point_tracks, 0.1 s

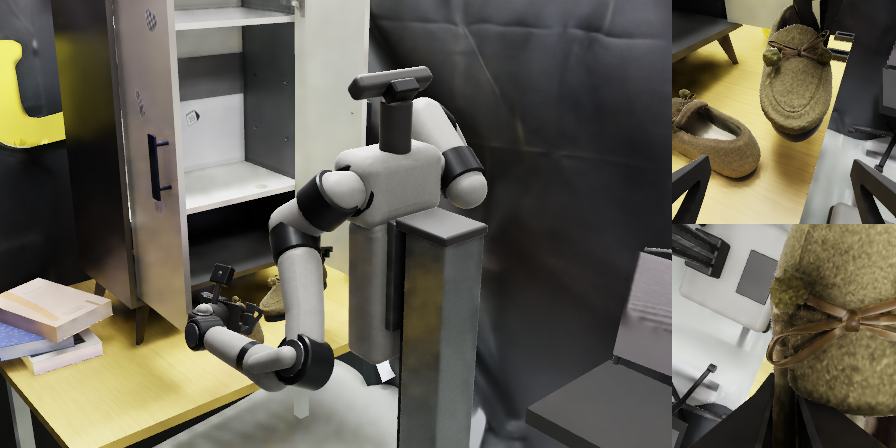R -67 143 1912, -2 100 1, -88 -2 48, 12. L -209 190 1762, 47 -5 88, 88 16 -45, 89. Base. Camera 968, 0 -94 -34
0: (309.1, 233.7, 1.911)
1: (314.0, 283.6, 1.905)
2: (302.5, 282.8, 1.920)
10: (209.7, 317.4, 1.656)
11: (262.8, 314.5, 1.737)
12: (222.5, 304.3, 1.787)
base: (0.000, 0.000, 0.000)

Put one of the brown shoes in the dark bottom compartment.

0: (309.0, 233.4, 1.911)
1: (312.2, 283.1, 1.907)
2: (305.0, 282.7, 1.916)
10: (211.4, 314.1, 1.662)
11: (264.7, 312.2, 1.741)
12: (224.9, 301.9, 1.792)
